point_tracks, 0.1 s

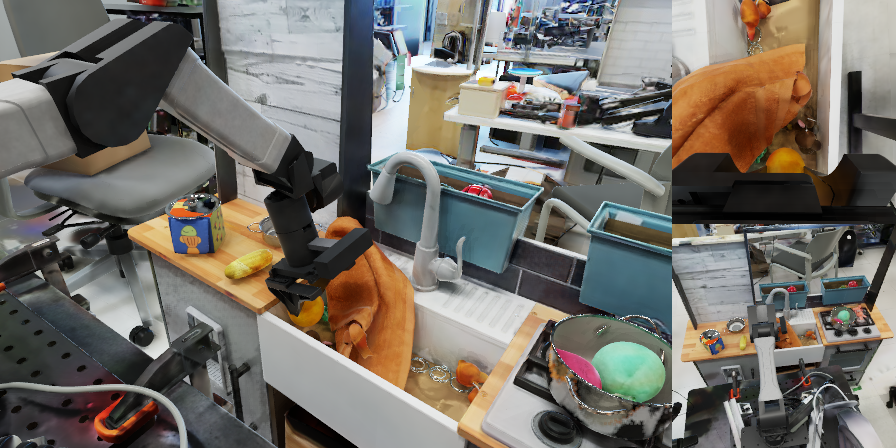R -51 126 727, 28 88 38, -63 47 -62, 48. Camera 599, 0 -88 -47
0: (280.1, 237.0, 0.682)
1: (318.3, 289.6, 0.748)
2: (290.0, 313.8, 0.706)

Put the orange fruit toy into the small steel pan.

0: (275.9, 189.1, 0.648)
1: (310.1, 253.6, 0.703)
2: (299.8, 262.2, 0.688)
